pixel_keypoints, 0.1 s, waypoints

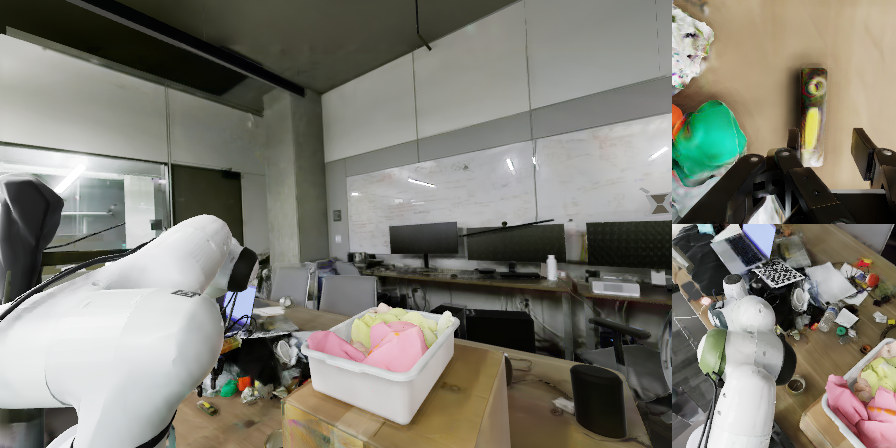R -455 583 970, 6 100 -2, -59 1 -81, 41. Camera 616, -6 -100 1

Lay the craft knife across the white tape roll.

R371694501379740497365750506
